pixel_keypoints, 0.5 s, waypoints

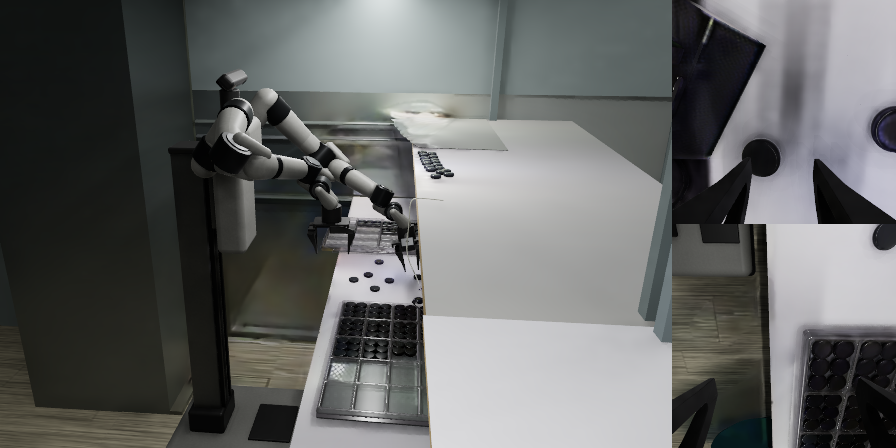R -10 75 1714, 3 94 34, 100 1 -10, 89. L 242 139 1901, 16 98 12, -98 15 12, 38. Camera 826, 0 -94 -34

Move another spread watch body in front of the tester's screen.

L554517492543572493564573494
